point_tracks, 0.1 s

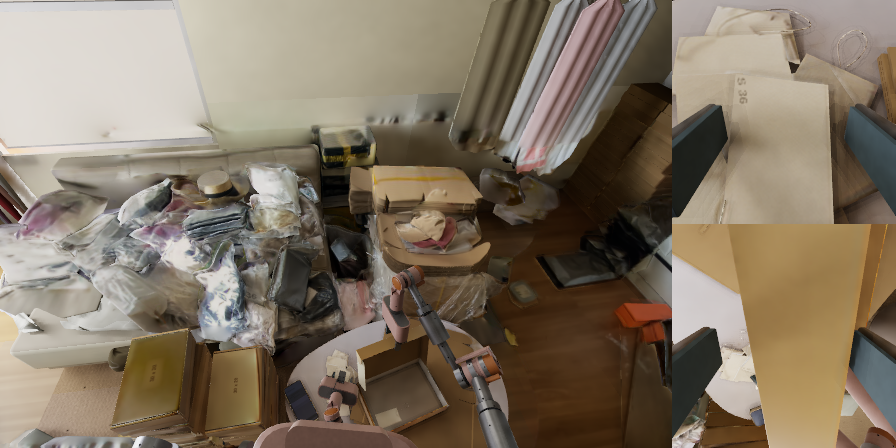R 212 427 1206, 4 82 56, 29 53 -79, 71. L 27 636 1344, 14 6 99, 97 20 -15, 67. Camera 1428, 1 -70 -71
0: (395.2, 317.7, 1.138)
1: (387.9, 329.5, 1.242)
2: (398.5, 349.3, 1.170)
10: (338.6, 390.8, 1.226)
11: (352.7, 380.7, 1.338)
12: (332.2, 375.0, 1.351)

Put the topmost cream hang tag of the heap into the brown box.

0: (395.6, 316.7, 1.139)
1: (388.1, 328.2, 1.243)
2: (398.7, 348.4, 1.171)
10: (338.7, 391.0, 1.229)
11: (352.7, 381.1, 1.341)
12: (332.2, 375.3, 1.354)
